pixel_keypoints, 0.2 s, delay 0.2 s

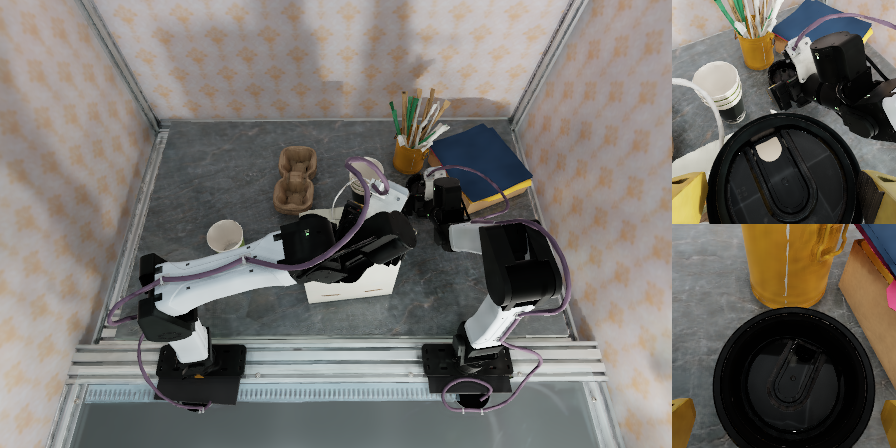R 239 -81 1078, -9 -43 90, 99 -14 4, 92. L 90 -6 732, 40 -33 85, 87 43 -24, 72. Camera 970, -1 -49 -87

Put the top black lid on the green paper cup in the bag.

R602482500566460500609451500 L521534526563512526522483521
